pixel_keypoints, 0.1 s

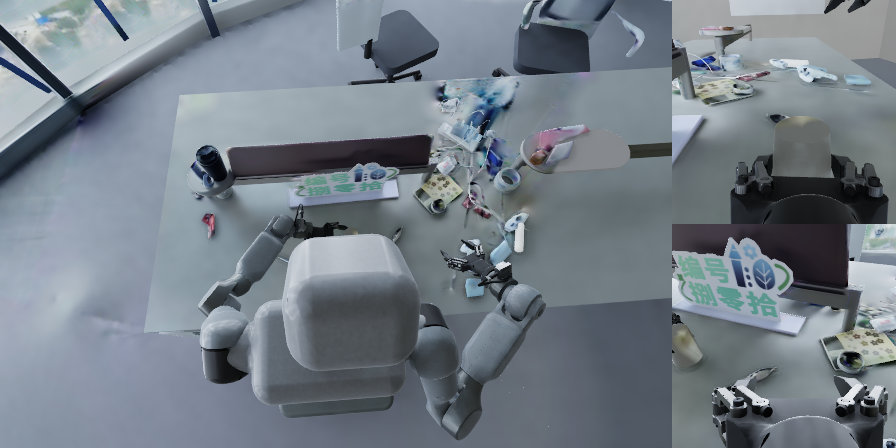R 411 78 1127, -37 -45 81, 89 -41 18, 89. L 60 54 1300, 94 13 32, 1 92 -38, 64. Camera 1292, -1 -38 -93

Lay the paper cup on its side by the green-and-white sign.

L487511479515528481514504477
